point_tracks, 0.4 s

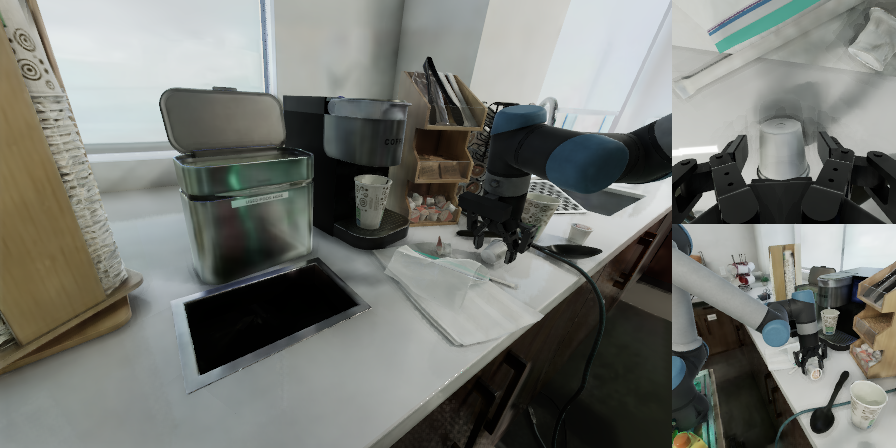R 358 59 612, 16 83 53, -51 -39 77, 62. Camera 324, 5 -91 -42
0: (502.3, 204.0, 0.549)
1: (511.8, 258.9, 0.580)
2: (477.0, 242.3, 0.643)

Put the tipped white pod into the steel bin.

0: (502.4, 204.5, 0.549)
1: (511.1, 258.9, 0.582)
2: (477.9, 243.1, 0.642)
